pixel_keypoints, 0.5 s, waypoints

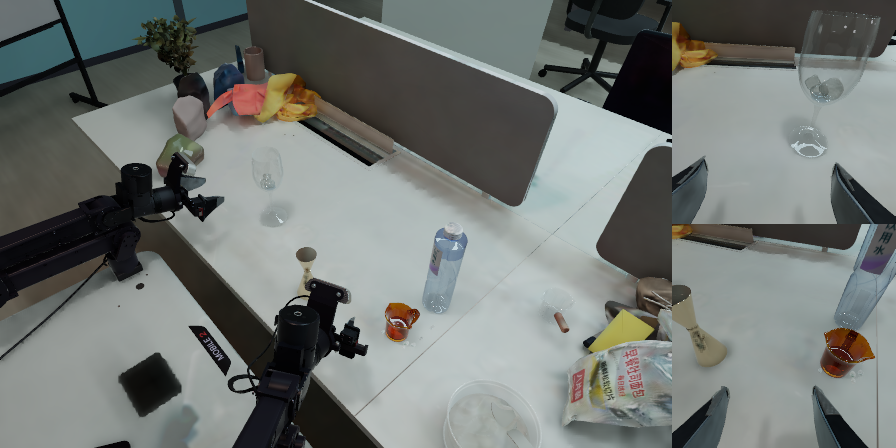R 0 172 871, 37 -26 89, 91 27 -30, 59. L -304 -82 1134, 76 -23 61, 63 52 -58, 88. Camera 838, 0 -73 -69

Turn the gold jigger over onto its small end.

R458627558450588549486592572
